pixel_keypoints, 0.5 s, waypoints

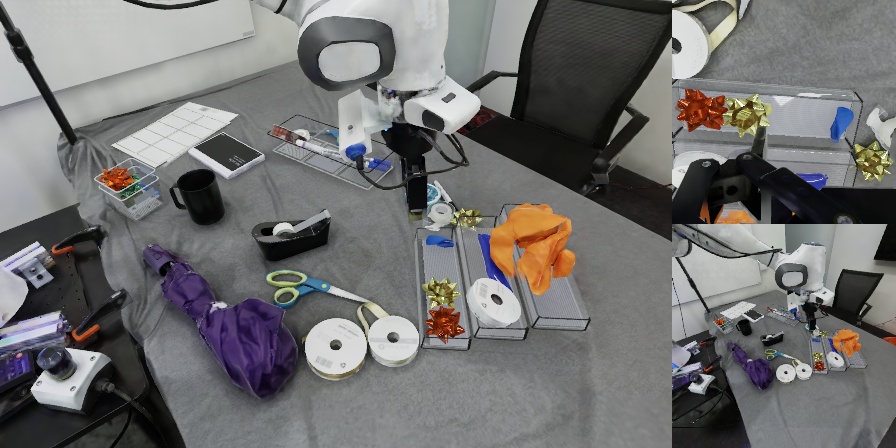R 126 -40 681, 14 70 70, 2 -71 70, 88. Camera 614, -6 -73 -68

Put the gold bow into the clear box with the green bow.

R605471508606592499601520502
